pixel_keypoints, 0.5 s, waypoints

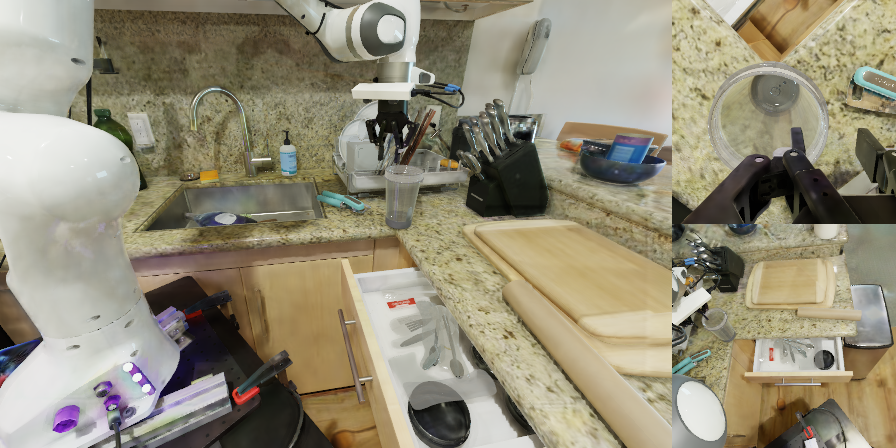R 141 -177 732, 1 89 47, -82 -26 50, 44. Camera 368, 0 -89 -46

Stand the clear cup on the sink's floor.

R555349523561421524542417518
